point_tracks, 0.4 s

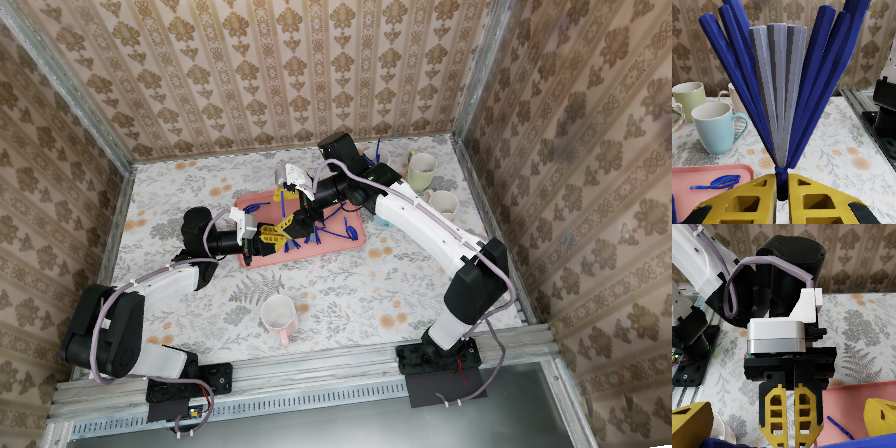R -118 -24 780, -90 34 28, -14 -82 56, 75. L -126 32 866, 99 -9 10, 13 83 -54, 3. Camera 961, -2 -54 -84
0: (330.6, 191.7, 0.746)
1: (280.9, 231.2, 0.753)
2: (278.7, 195.1, 0.806)
10: (229.6, 242.6, 0.854)
11: (282.2, 242.0, 0.860)
12: (281.7, 233.6, 0.872)

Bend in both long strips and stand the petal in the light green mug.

0: (330.7, 191.8, 0.749)
1: (281.2, 231.2, 0.755)
2: (278.8, 196.0, 0.808)
10: (229.1, 242.5, 0.852)
11: (281.8, 240.5, 0.860)
12: (281.2, 233.2, 0.871)
